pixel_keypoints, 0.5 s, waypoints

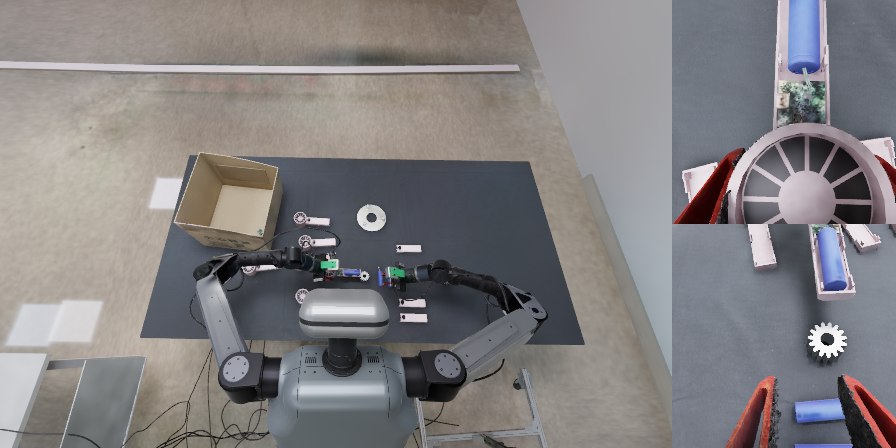R 194 220 1135, -76 24 61, 4 -91 41, 33. L -24 194 1173, 56 33 76, -1 92 -39, 58. Camera 1246, 2 -39 -92

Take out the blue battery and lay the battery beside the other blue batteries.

R546562499522578505521562500 L476561500494578506494564493
